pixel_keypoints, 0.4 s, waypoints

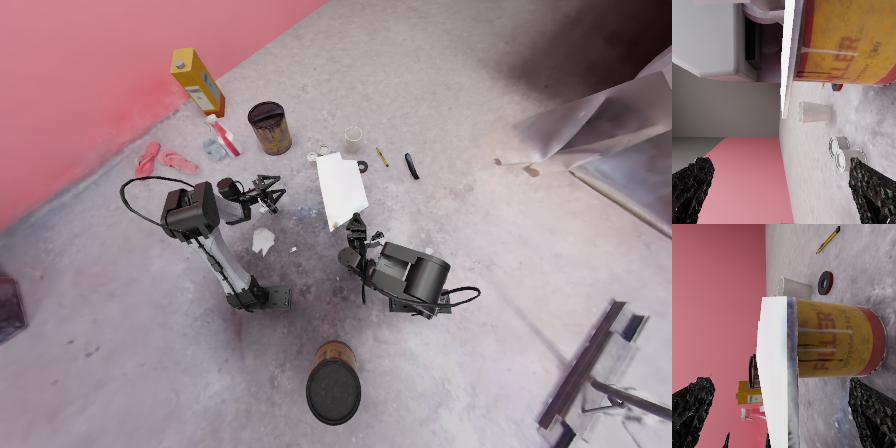R 80 -8 716, 3 -87 49, 16 49 86, 93. L -227 -158 765, 88 -43 18, -2 36 93, 93. Camera 907, -2 -29 -96

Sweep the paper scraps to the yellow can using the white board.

R522542499522485486523508503 L416460497448453505440429488
